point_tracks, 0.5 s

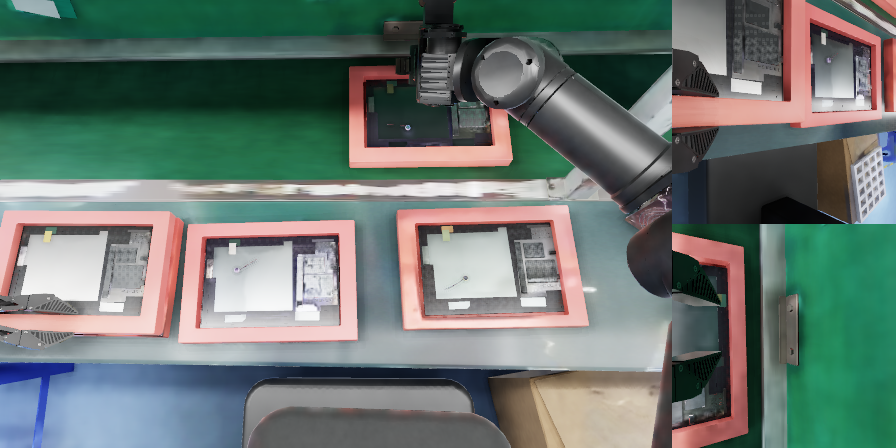R 155 -276 837, 4 -30 95, 100 0 -5, 45. L -446 164 793, 74 22 64, -2 95 -30, 28. Camera 852, -4 -31 -95
0: (435.0, 65.0, 0.723)
1: (405.8, 66.3, 0.838)
2: (443.3, 65.7, 0.835)
10: (-22.1, 316.6, 0.716)
11: (63.3, 338.3, 0.785)
12: (68.8, 308.7, 0.800)

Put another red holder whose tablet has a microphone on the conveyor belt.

0: (435.2, 65.1, 0.723)
1: (406.0, 66.4, 0.838)
2: (443.3, 65.8, 0.836)
10: (-20.4, 316.2, 0.720)
11: (63.4, 343.4, 0.786)
12: (71.0, 303.6, 0.805)
